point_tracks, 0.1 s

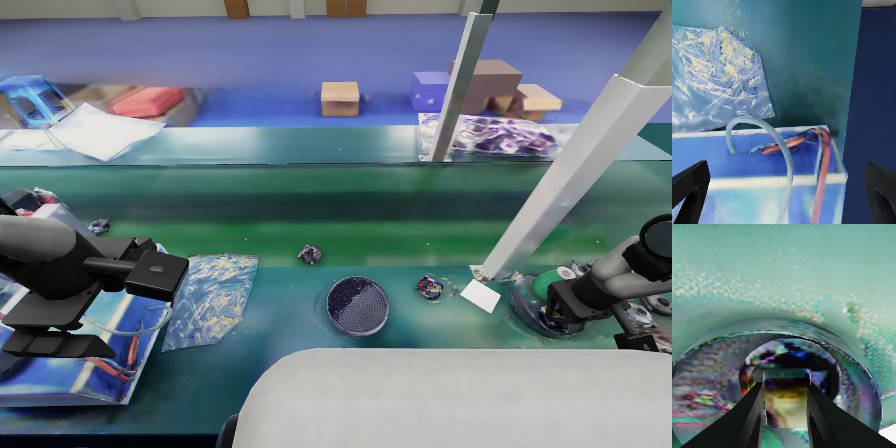R 437 180 510, 1 66 75, -99 13 -11, 23. L -263 114 327, 2 70 72, -2 72 -70, 89. Base. Camera 528, -1 -69 -72
0: (604.1, 286.2, 0.420)
1: (566.7, 313.3, 0.513)
2: (547.2, 317.0, 0.508)
10: (51.4, 256.8, 0.241)
11: (99.3, 361.4, 0.289)
12: (150.3, 277.4, 0.365)
base: (0.000, 0.000, 0.000)

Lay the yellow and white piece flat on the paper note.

0: (604.6, 285.6, 0.418)
1: (561.7, 314.0, 0.509)
2: (552.6, 315.7, 0.507)
10: (51.2, 256.8, 0.241)
11: (99.2, 361.3, 0.289)
12: (150.2, 277.3, 0.365)
